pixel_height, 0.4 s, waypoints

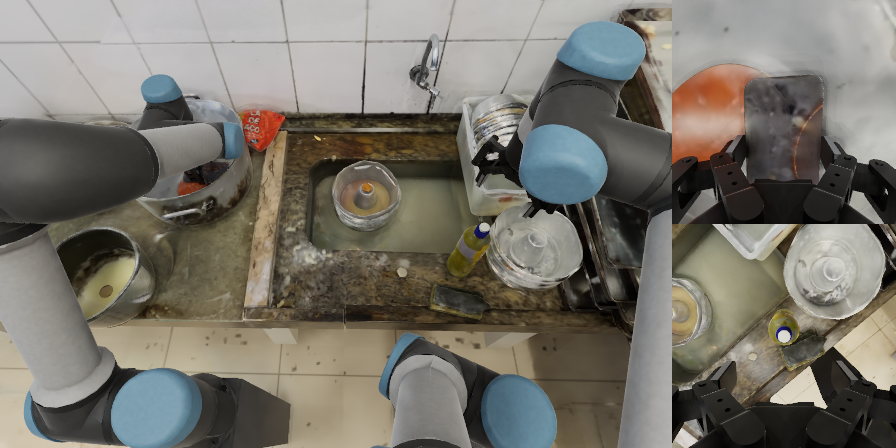R 276 558 356, 1 100 1, 72 0 -69, 85. L -387 853 645, 1 100 0, 3 0 100, 67. Camera 885, -2 88 48, 100 2 0

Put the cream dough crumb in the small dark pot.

R504197326 L205171028500500500510
